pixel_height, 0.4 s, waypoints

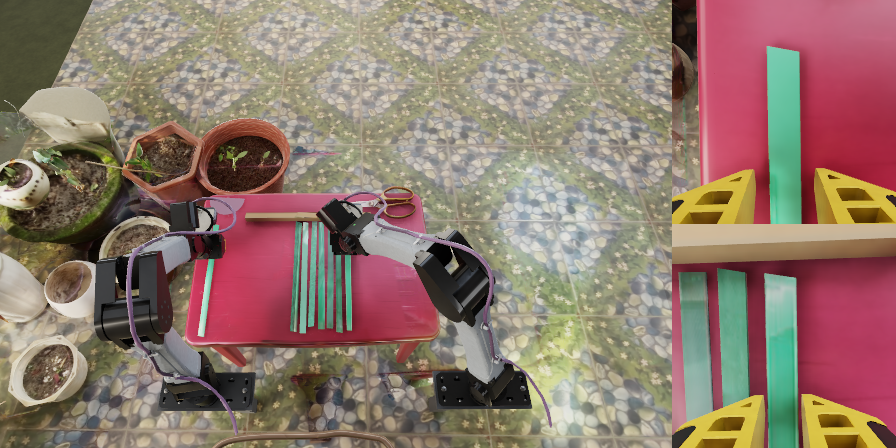R 22 977 460, -5 92 39, 100 5 1, 14. L -345 982 455, 0 90 44, 100 -1 1, 26. Camera 995, -1 88 47, 100 1 0

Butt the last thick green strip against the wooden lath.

R347240024502501501486 L212247010499500501499
